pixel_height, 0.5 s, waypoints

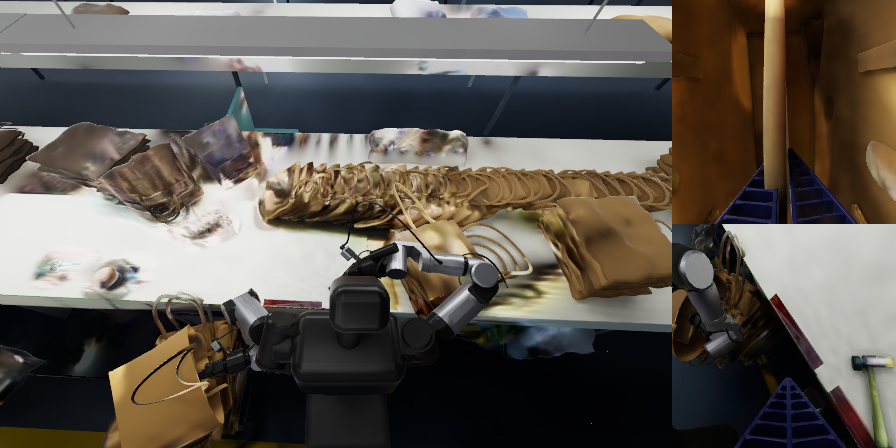R -10 1040 384, -76 65 3, 47 51 72, 0. L -597 1260 49, -95 0 -30, 0 100 0, 10. Camera 1292, -1 85 53, 100 1 0

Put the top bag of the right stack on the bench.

R336280252500500500500 L191380027500500500549
